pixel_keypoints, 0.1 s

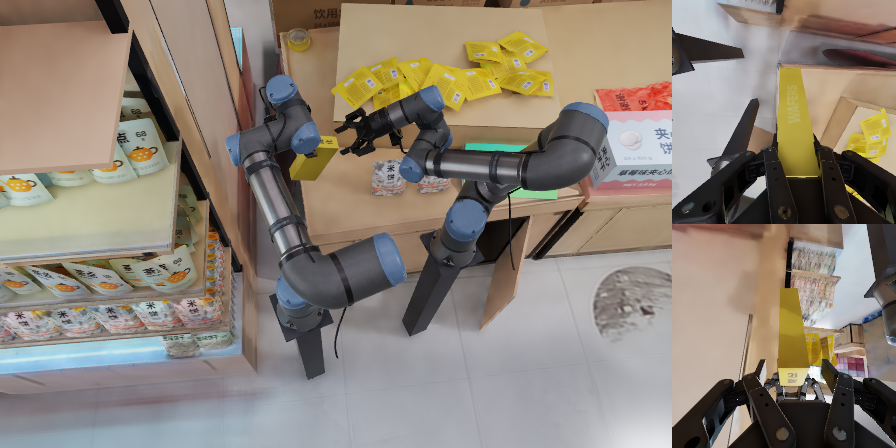R 11 -247 1490, -87 34 36, 20 91 -37, 71. L -72 -227 1489, 20 33 92, -20 -91 37, 39. Camera 2463, 0 -46 -89

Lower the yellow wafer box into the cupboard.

R537354501498358502505400500 L466357500475383495477392505
